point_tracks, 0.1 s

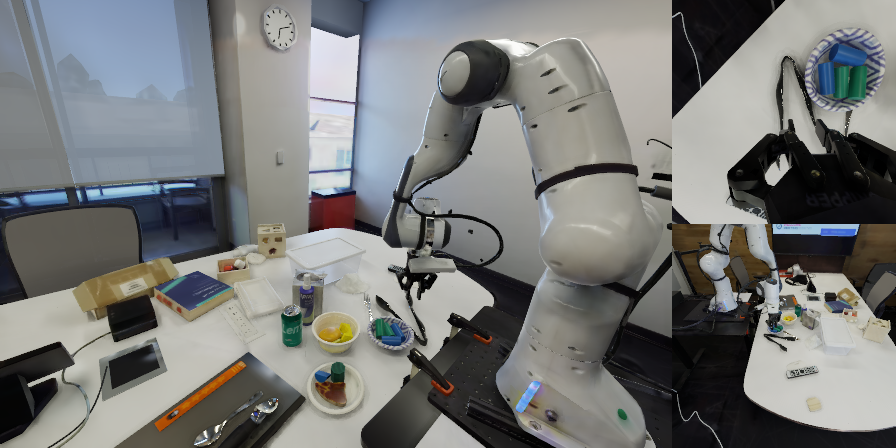R 264 247 926, -3 94 33, -100 -1 -6, 36. Camera 657, 4 -94 -34
0: (417.7, 264.8, 0.886)
1: (421.2, 296.1, 0.927)
2: (405.2, 296.3, 0.924)

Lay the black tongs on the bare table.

0: (421.7, 266.1, 0.909)
1: (424.5, 296.6, 0.951)
2: (408.9, 296.6, 0.947)
